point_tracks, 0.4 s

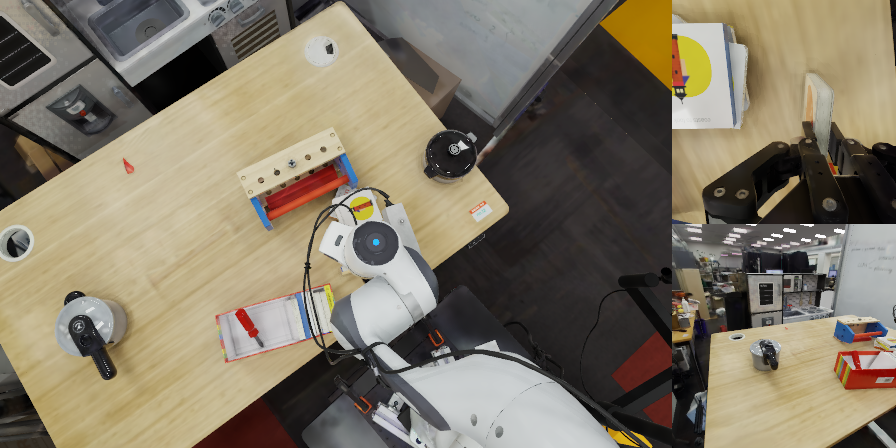R 57 90 955, 0 18 98, 33 93 -17, 13. Camera 1044, 0 -19 -98
0: (364.7, 258.2, 0.837)
1: (358.7, 256.9, 0.958)
2: (363.7, 270.6, 0.952)

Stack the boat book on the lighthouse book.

0: (364.9, 255.5, 0.793)
1: (359.6, 257.3, 0.913)
2: (362.8, 266.0, 0.909)
